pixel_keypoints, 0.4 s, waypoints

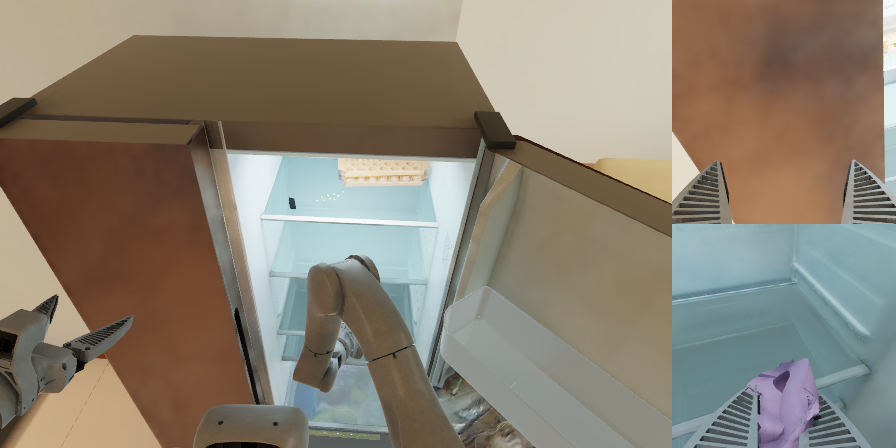R 76 322 1233, 32 4 95, 91 25 -32, 39. L -425 153 710, 2 -31 95, 96 28 7, 119. Camera 851, 0 -78 -63

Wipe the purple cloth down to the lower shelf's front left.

R525649575539634557544638565
